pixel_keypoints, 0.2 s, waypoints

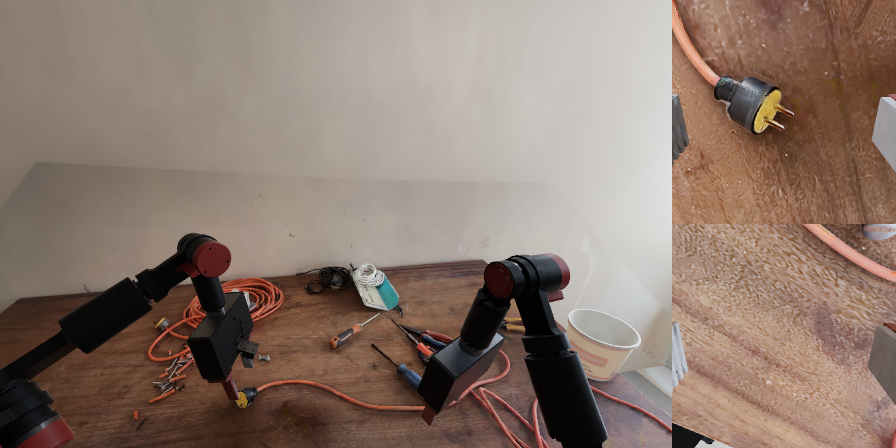R 190 323 574, -11 85 51, 80 -23 55, 70. L -193 310 648, 17 92 35, -13 37 -92, 70. Base. Camera 632, 0 -93 -38

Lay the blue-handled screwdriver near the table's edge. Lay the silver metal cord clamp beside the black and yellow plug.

R626705500 L389657500 B510499500
